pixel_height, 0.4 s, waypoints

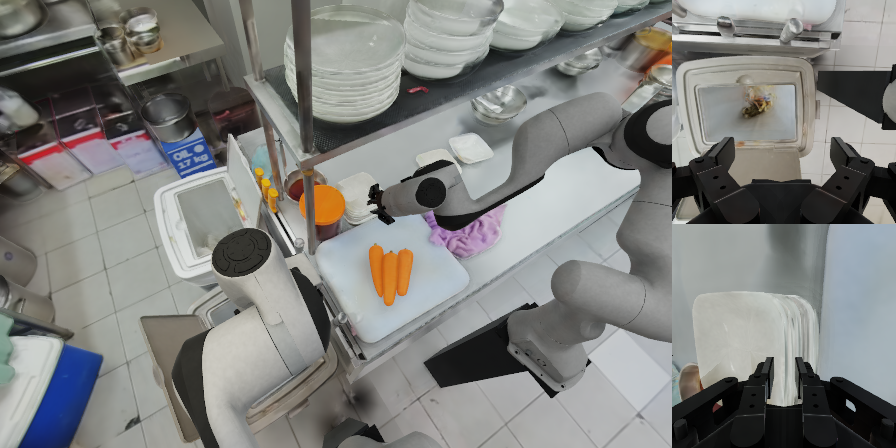R 138 834 567, -27 85 46, 43 53 -73, 20. L -99 650 155, 1 100 -1, 54 -1 -84, 85. Camera 946, 2 86 51, 100 -2 0

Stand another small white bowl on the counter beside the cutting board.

R373206115500500500480 L281322296
